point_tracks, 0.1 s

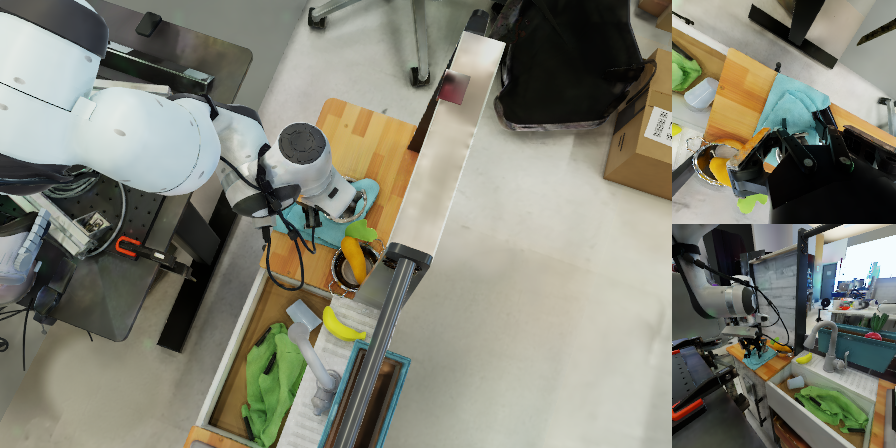R -52 -39 1244, -1 24 97, -14 -96 23, 49. Camera 1215, 0 -25 -97
0: (307.9, 187.3, 1.127)
1: (312.4, 221.3, 1.236)
2: (308.1, 188.6, 1.252)

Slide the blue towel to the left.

0: (308.4, 188.6, 1.130)
1: (312.8, 223.5, 1.237)
2: (308.6, 190.8, 1.255)
